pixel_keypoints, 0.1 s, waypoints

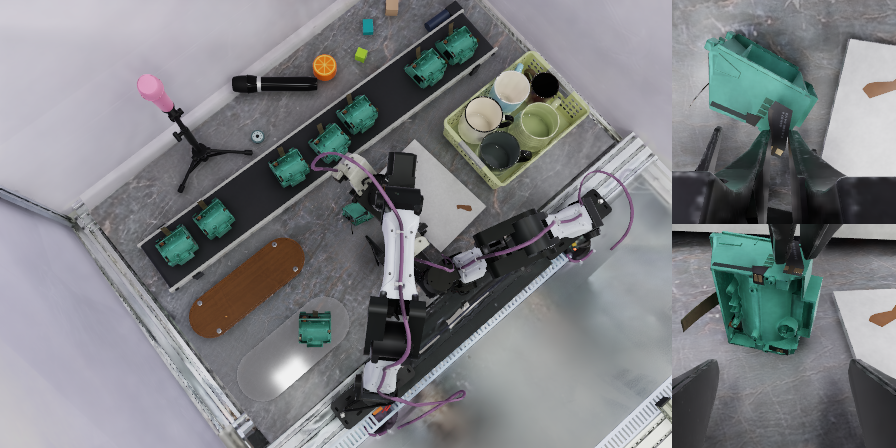R 111 8 1386, -63 -76 16, 78 -62 9, 82. L 82 -43 1335, -38 -10 92, 60 -78 16, 9. Camera 1402, 0 -19 -98

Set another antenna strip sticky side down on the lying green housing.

R580564500528527500565483500 L560480507539469507533480507
